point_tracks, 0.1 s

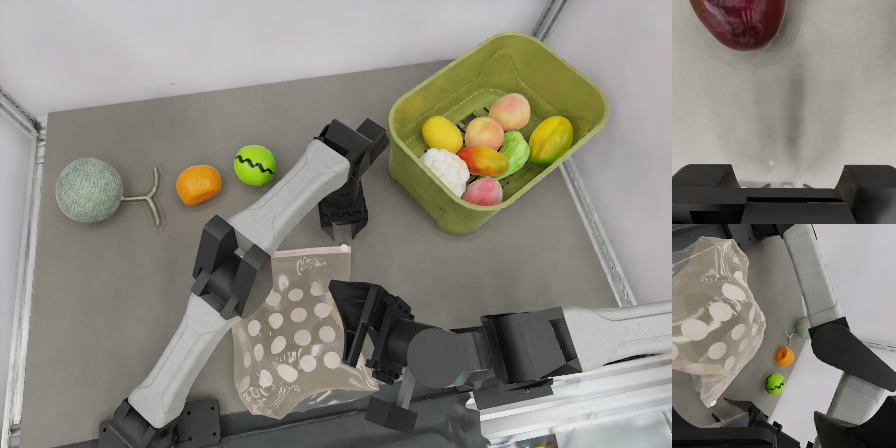R 19 99 609, -82 -9 56, -47 -45 -76, 72. L 14 23 854, -2 40 92, 99 -11 7, 36. Camera 826, 1 -38 -92
0: (430.2, 312.6, 0.542)
1: (363.2, 305.0, 0.644)
2: (334.0, 283.2, 0.574)
10: (345.5, 209.1, 0.744)
11: (357.2, 233.9, 0.856)
12: (328.9, 237.0, 0.852)

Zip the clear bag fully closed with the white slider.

0: (458.0, 313.2, 0.525)
1: (384.4, 306.1, 0.627)
2: (357.2, 282.0, 0.556)
10: (345.6, 208.4, 0.742)
11: (357.7, 233.0, 0.854)
12: (329.4, 236.3, 0.850)
